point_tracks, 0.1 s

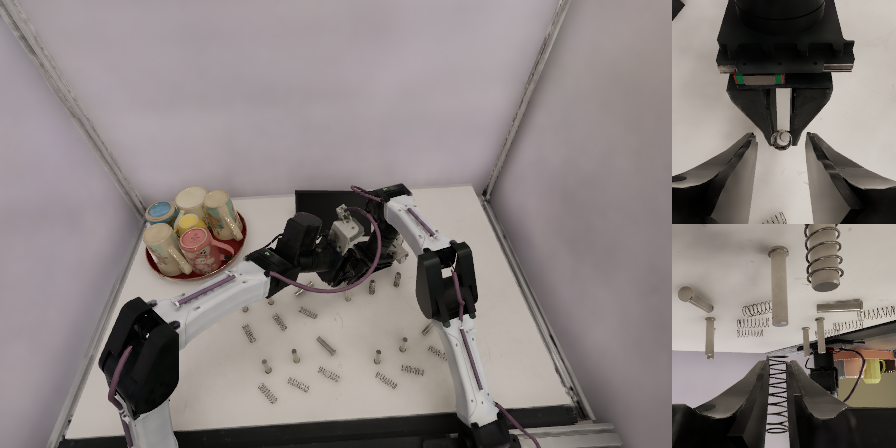R 38 138 900, -38 80 47, 55 60 -58, 14. L 24 104 850, 71 2 70, 55 61 -57, 36. Camera 859, -3 -66 -75
0: (370.9, 241.7, 0.844)
1: (347.1, 273.9, 0.910)
2: (354.9, 283.1, 0.890)
10: (307.9, 270.7, 0.766)
11: (352.9, 275.3, 0.834)
12: (339.6, 259.4, 0.866)

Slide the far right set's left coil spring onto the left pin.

0: (370.9, 241.7, 0.844)
1: (348.7, 275.7, 0.906)
2: (353.2, 281.2, 0.894)
10: (307.9, 271.0, 0.766)
11: (352.9, 275.5, 0.835)
12: (339.4, 259.5, 0.867)
